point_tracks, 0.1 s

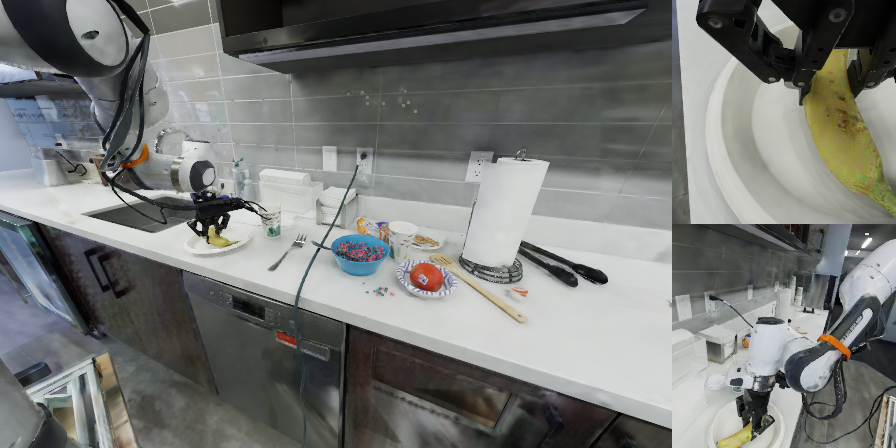R -450 54 829, -13 86 49, 67 -29 69, 32. Camera 402, 1 -92 -40
0: (208.1, 209.5, 0.770)
1: (205.3, 241.2, 0.811)
2: (220.1, 236.4, 0.847)

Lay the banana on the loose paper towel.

0: (206.7, 193.4, 0.758)
1: (203.9, 226.1, 0.800)
2: (218.9, 222.0, 0.835)
